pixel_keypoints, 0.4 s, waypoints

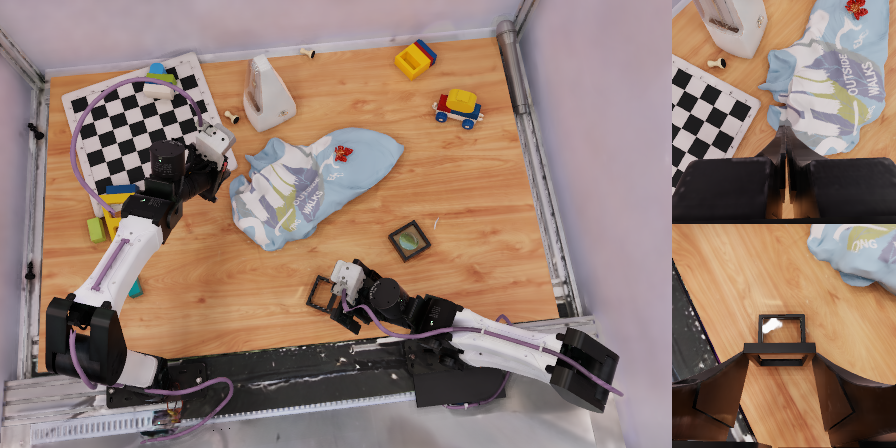R 9 148 1218, -79 -16 59, 38 -88 27, 69. L -222 -106 1205, 50 -44 75, 79 58 -19, 0. Camera 1274, 0 -31 -95

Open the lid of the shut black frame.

R551627499494630497508578494 L350457500395426500387418500
